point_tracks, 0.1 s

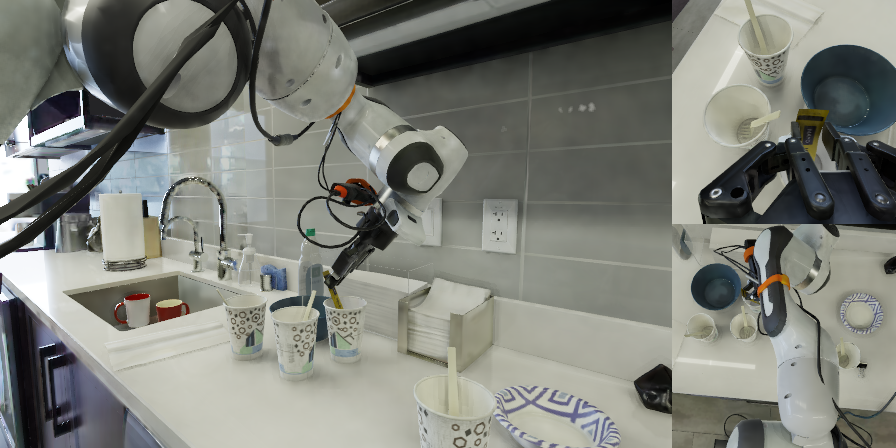R -3 111 746, -60 74 30, 38 -7 92, 28. Camera 345, -1 -100 -10
0: (372.3, 235.6, 0.710)
1: (329.6, 282.4, 0.724)
2: (339.0, 277.4, 0.768)

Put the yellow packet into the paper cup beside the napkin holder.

0: (377.9, 245.9, 0.714)
1: (336.8, 288.9, 0.742)
2: (340.3, 286.4, 0.761)
